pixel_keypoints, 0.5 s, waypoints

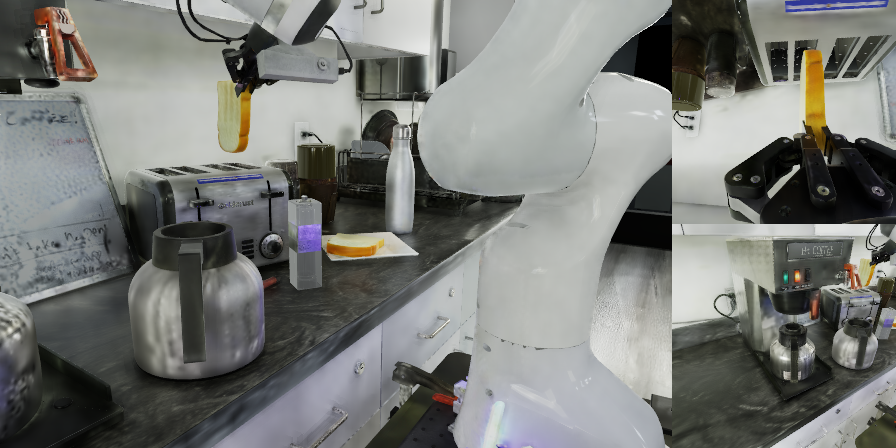R -165 -242 915, -49 43 76, -82 8 -57, 12. Camera 313, 0 -97 -23

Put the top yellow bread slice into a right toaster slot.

R422239522404308516394307523
